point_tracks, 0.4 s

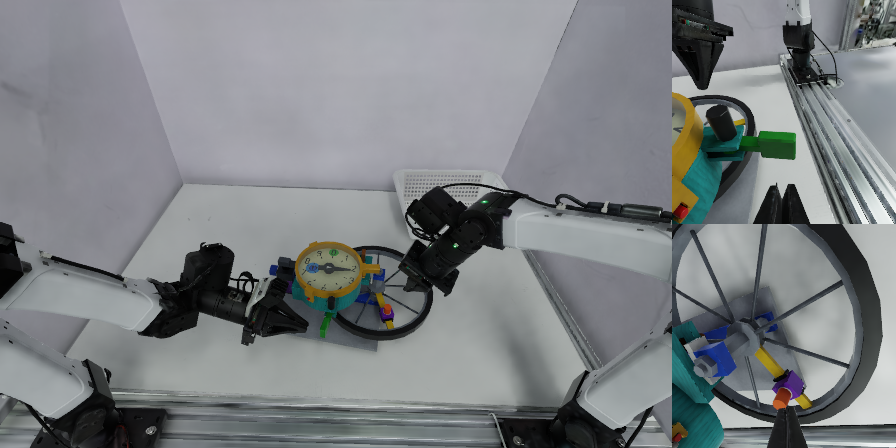R 150 128 661, -33 58 75, 78 61 -13, 0. L -64 182 576, 95 31 6, -18 70 -69, 0. Camera 666, 2 -75 -66
0: (442.4, 257.0, 0.571)
1: (405.0, 283.1, 0.662)
2: (412.9, 289.2, 0.660)
10: (235.4, 305.5, 0.568)
11: (298.8, 330.7, 0.569)
12: (301.7, 320.5, 0.582)

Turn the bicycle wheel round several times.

0: (448.1, 271.5, 0.566)
1: (409.4, 295.2, 0.658)
2: (417.3, 301.6, 0.655)
10: (235.3, 305.5, 0.568)
11: (298.8, 330.7, 0.568)
12: (301.7, 320.4, 0.582)
